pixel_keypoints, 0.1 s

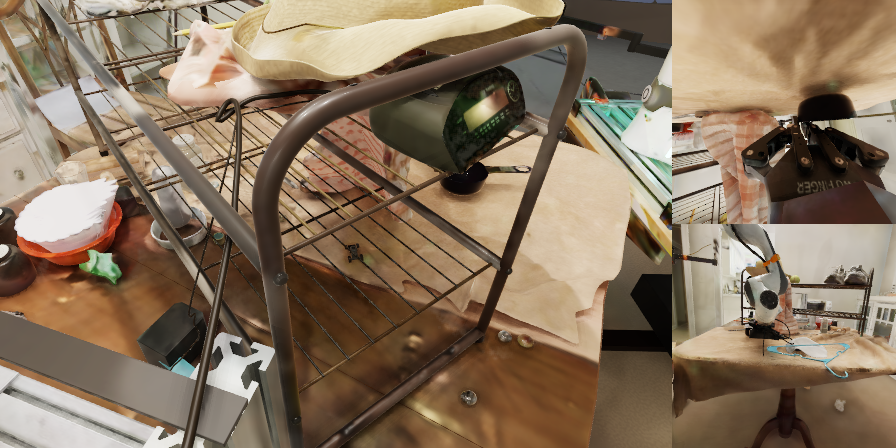R 200 -113 816, -27 91 -30, 93 16 -34, 8. Camera 496, 0 -77 -64

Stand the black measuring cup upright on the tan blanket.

R622340504605416498616418502
